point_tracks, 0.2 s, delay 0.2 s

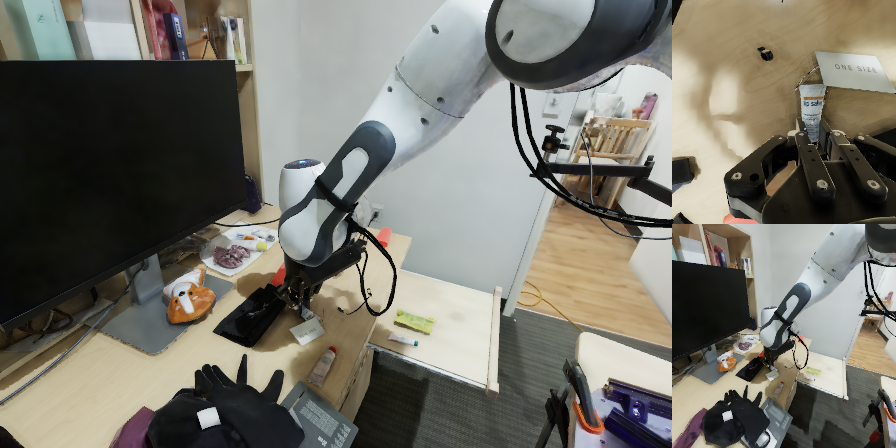R -78 193 780, -5 88 47, -72 30 -63, 19. Camera 550, 5 -88 -46
0: (301.9, 265.0, 0.724)
1: (308.3, 304.5, 0.792)
2: (295.1, 312.2, 0.768)

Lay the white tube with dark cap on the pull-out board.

0: (316.6, 238.7, 0.749)
1: (318.5, 281.0, 0.811)
2: (312.2, 284.4, 0.798)
